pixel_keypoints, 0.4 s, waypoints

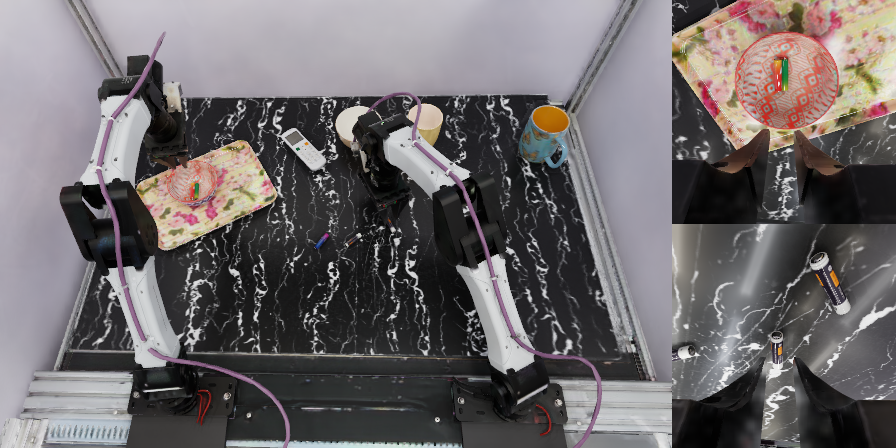R 120 -22 1072, 4 46 89, 92 -37 15, 22. L -340 -136 1022, -1 18 98, 100 -9 3, 22. Camera 952, -4 -50 -87

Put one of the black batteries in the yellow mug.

R555438495540485497560472498 L323377500355405500332407500
